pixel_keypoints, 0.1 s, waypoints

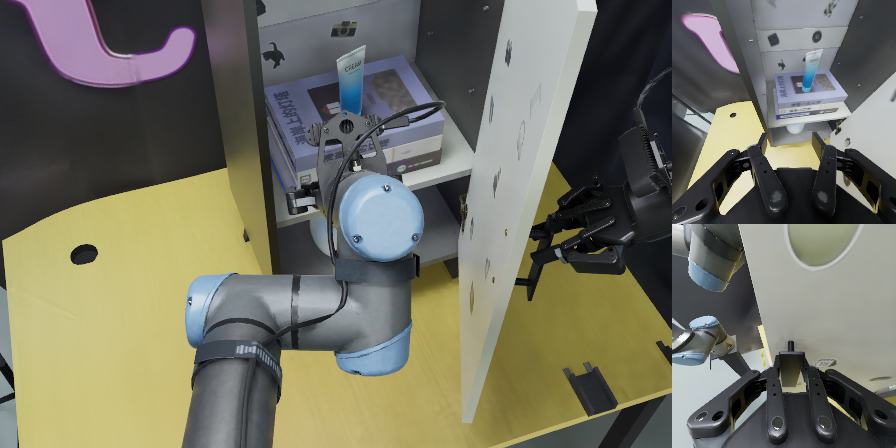R 246 25 949, -82 33 47, 5 -77 63, 33. L -3 -49 1027, -15 -15 98, 98 -17 13, 70. Camera 1307, 0 -63 -77

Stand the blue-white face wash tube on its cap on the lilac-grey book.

R778488494679540511679520489 L503475487520452489455469489
